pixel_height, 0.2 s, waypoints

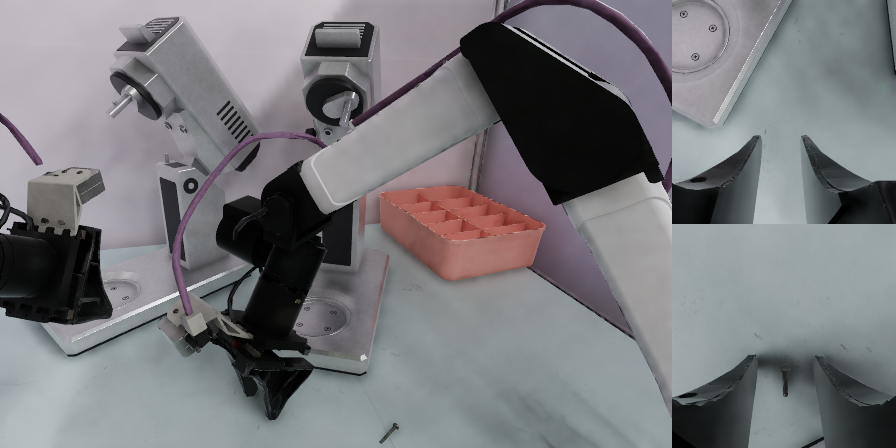R -81 381 381, -37 86 -35, -70 -1 71, 42. L -280 284 426, 19 53 83, 97 0 -22, 26. Camera 399, 1 38 92, 100 -2 0

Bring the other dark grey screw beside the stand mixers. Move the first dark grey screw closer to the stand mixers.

R257386031501502499514 L093303115500500500499
